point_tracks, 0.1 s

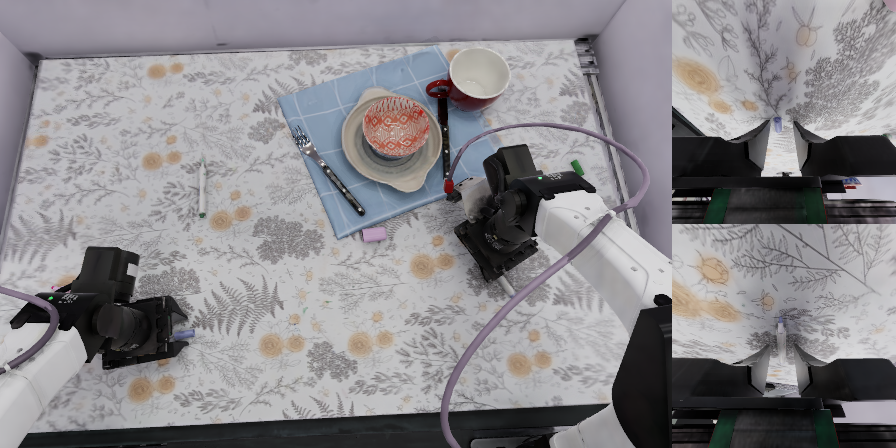R 273 75 749, 0 32 95, 84 -51 18, 36. L -259 175 713, -1 32 95, -17 -93 31, 37. Camera 746, 0 -32 -95
0: (523.7, 248.8, 0.636)
1: (482.3, 276.3, 0.744)
2: (507.7, 259.0, 0.754)
10: (148.0, 324.1, 0.599)
11: (176.3, 314.0, 0.722)
12: (178.4, 349.5, 0.704)

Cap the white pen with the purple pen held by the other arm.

0: (524.7, 249.9, 0.635)
1: (491.7, 272.2, 0.746)
2: (500.7, 265.9, 0.750)
10: (147.0, 327.0, 0.597)
11: (176.2, 328.3, 0.714)
12: (177.0, 340.8, 0.708)
